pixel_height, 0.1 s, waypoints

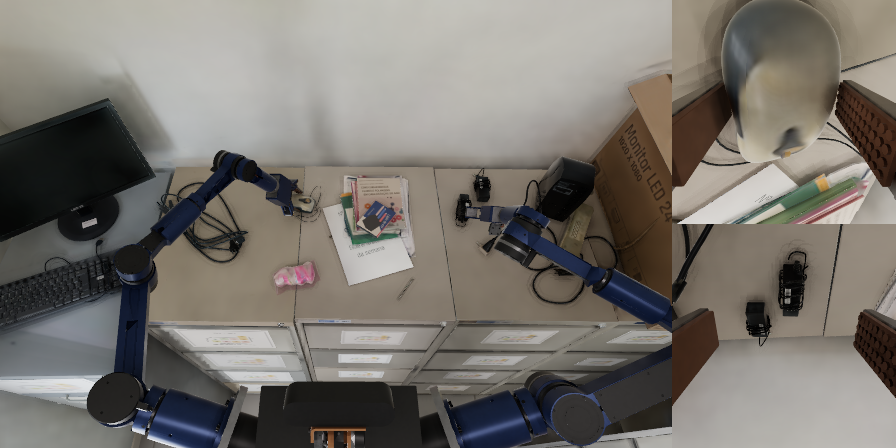R 420 940 616, 8 82 56, -99 1 13, 74. L -137 1106 779, 32 89 31, 12 -37 92, 60. Camera 1134, -1 85 53, 100 1 0

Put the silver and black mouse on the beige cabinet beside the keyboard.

R486214197499500501502 L298202028500500500459
